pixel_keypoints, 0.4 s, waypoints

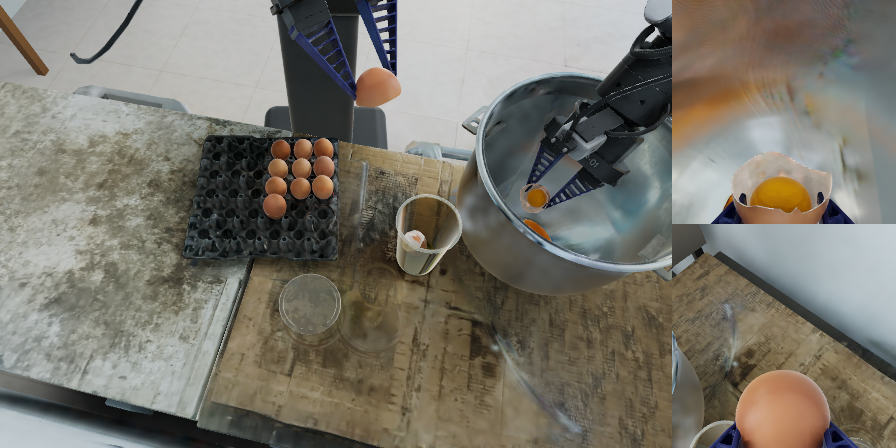R 34 -132 409, 41 88 25, -87 46 -18, 37. L 306 -43 668, -45 67 59, -55 -73 41, 36. Camera 783, 0 -46 -89

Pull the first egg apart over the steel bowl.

R482114500560271499513305502 L718410665660468655679498665
